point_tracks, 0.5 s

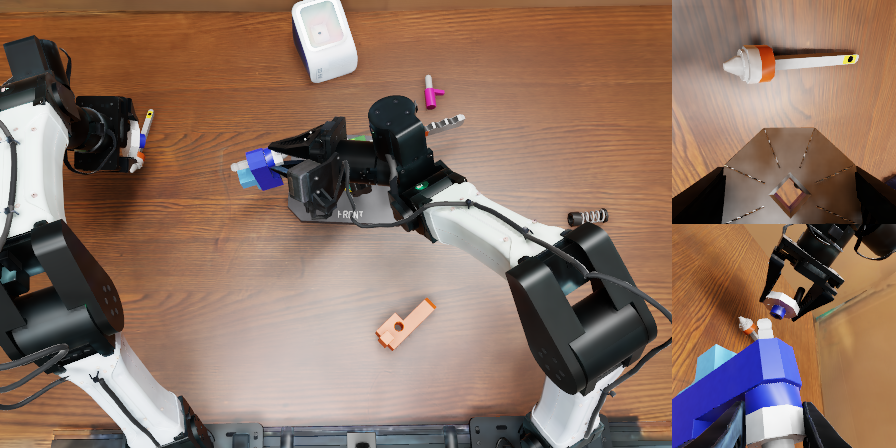R -79 -95 793, -95 -12 29, -7 -82 -56, 28. L -316 -129 869, 18 -2 98, 6 -100 -3, 57. Camera 896, 0 -31 -95
0: (362.1, 163.9, 0.758)
1: (281.6, 171.3, 0.806)
2: (277.3, 140.9, 0.780)
10: (81.0, 128.3, 0.751)
11: (130.8, 114.5, 0.868)
12: (128.5, 165.1, 0.870)

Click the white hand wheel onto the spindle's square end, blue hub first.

0: (357.8, 167.4, 0.756)
1: (275.0, 169.8, 0.793)
2: (272.8, 157.0, 0.782)
10: (97.4, 148.1, 0.722)
11: (162.7, 142.1, 0.830)
12: (165.5, 166.5, 0.830)
